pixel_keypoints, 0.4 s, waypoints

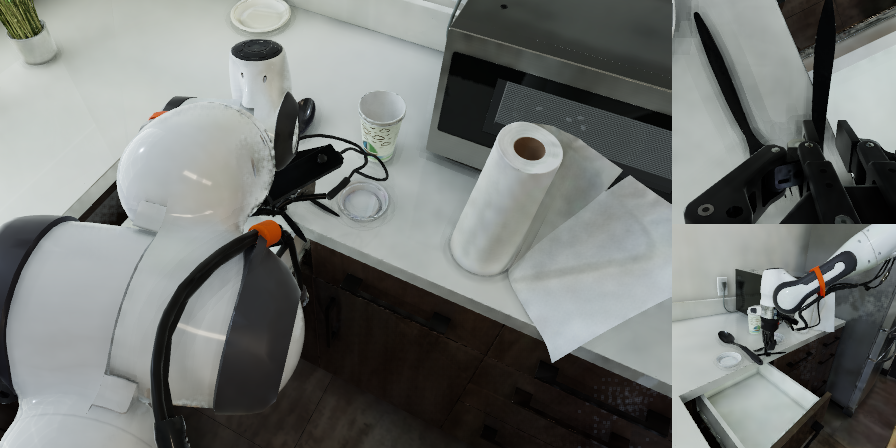R -110 -33 977, -1 58 81, -80 48 -35, 21. Camera 794, 0 -58 -82

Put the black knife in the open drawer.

R438410507449471502440478510
